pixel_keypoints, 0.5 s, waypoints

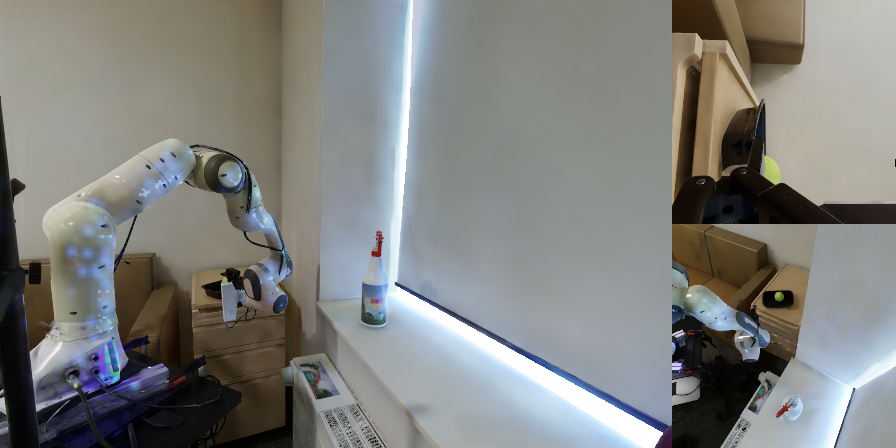R -449 241 1316, -77 -7 63, -2 -99 -14, 89. Camera 522, 2 -99 -13

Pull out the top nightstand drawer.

R405671486401671512400633513
